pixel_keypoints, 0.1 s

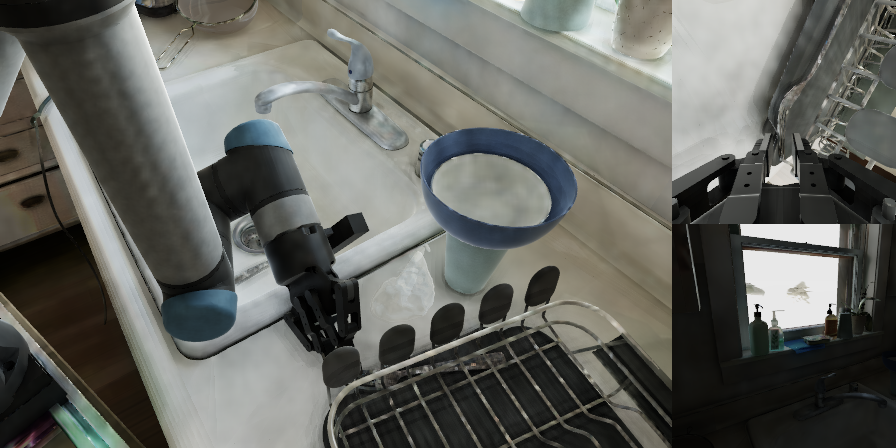R 7 156 552, 38 90 -22, 54 -41 -74, 18. Camera 557, 0 -68 -73

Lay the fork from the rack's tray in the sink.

R472572498506722486516717510
